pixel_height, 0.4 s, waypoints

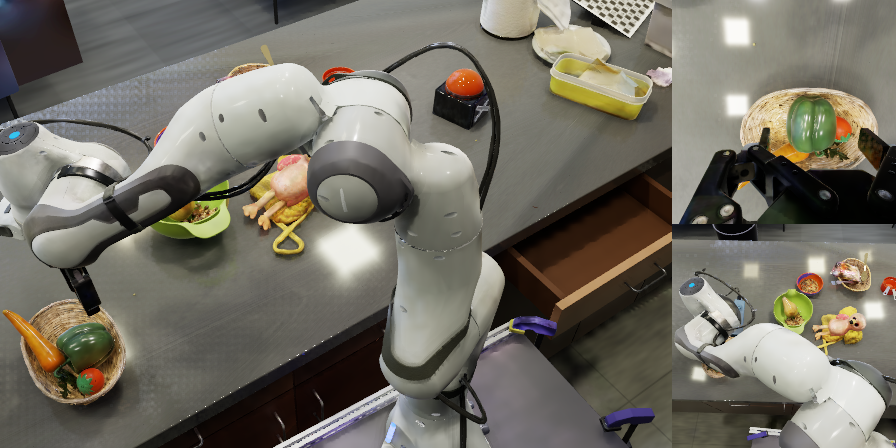R -420 960 735, 1 100 1, 59 0 -81, 88. Camera 1118, 0 73 68, 100 0 0

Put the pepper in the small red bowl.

R074306160498489501499
